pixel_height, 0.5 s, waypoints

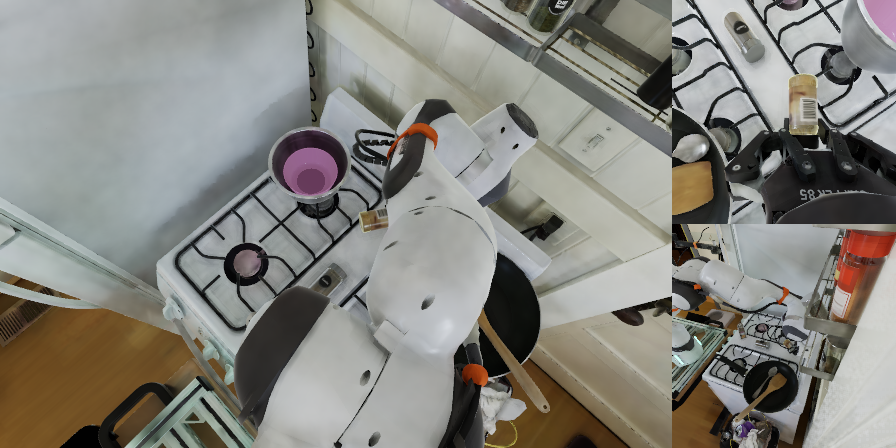R 137 818 348, -44 89 -8, -21 -2 98, 44. Camera 879, 1 93 37, 100 -1 0

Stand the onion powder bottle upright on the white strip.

R392216072497501501460
